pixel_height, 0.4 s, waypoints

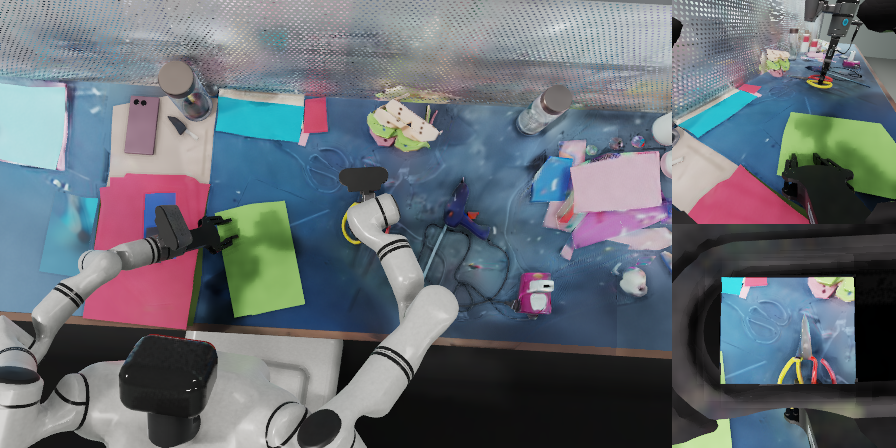R 72 1341 146, 0 100 5, 100 0 2, 34. L -258 1366 134, 65 71 28, 40 0 -92, 36. Camera 1383, 0 99 11, 100 0 0

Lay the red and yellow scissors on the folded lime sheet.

R308254048500487500466 L229230017500500500501
